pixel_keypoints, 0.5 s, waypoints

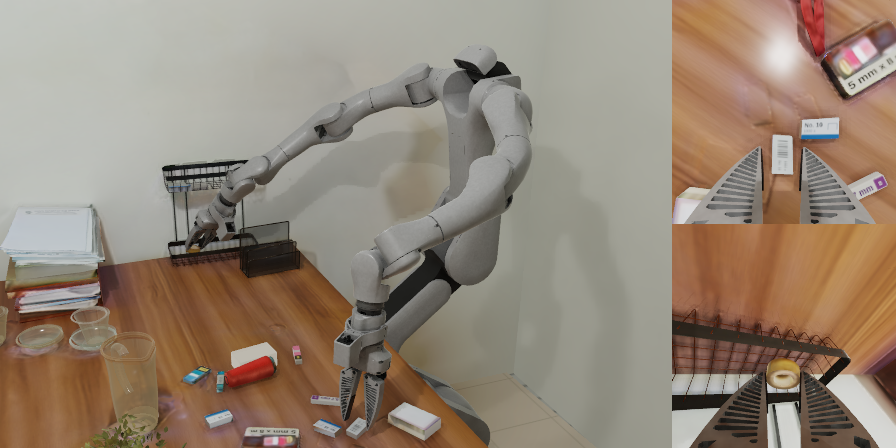R -469 71 2374, -54 61 58, -72 3 -69, 42. L 47 408 1503, -9 97 23, -83 -20 53, 49. Camera 932, 0 -94 -34

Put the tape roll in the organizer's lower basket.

R376504503370536505351538502 L527719504511789503535804506
